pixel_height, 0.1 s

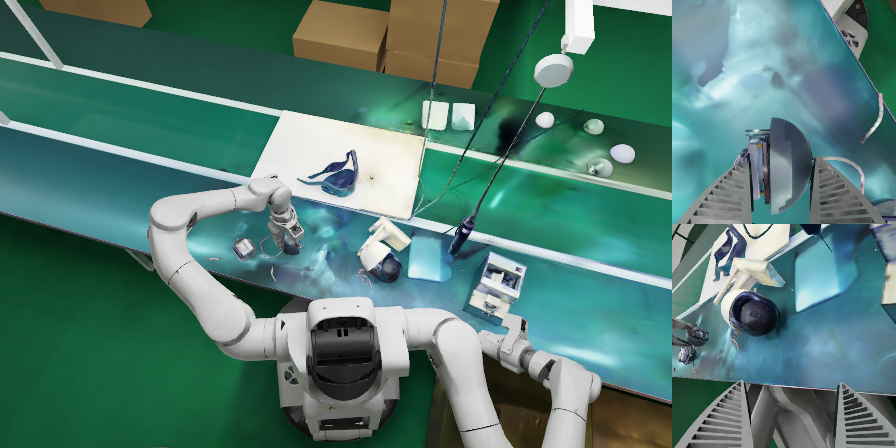R 360 1188 312, -51 67 53, 73 67 -15, 86. L -186 1274 645, 0 100 -1, -76 -1 -65, 60. Camera 1368, -1 87 49, 100 1 0

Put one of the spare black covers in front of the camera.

R455325180500500500501 L297241130501497500490
